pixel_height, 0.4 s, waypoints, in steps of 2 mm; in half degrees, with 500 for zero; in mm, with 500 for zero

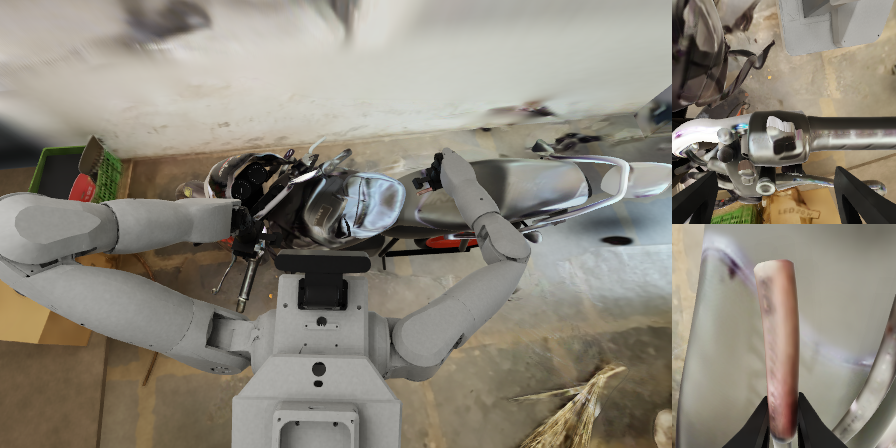R 434 1332 644, 6 100 -7, -31 9 95, 16. L -242 1061 306, 6 99 -9, -19 -8 -98, 69. Camera 2316, 1 94 34, 100 -1 0

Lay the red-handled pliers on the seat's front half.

R434187482502500502484 L254247627499498501501
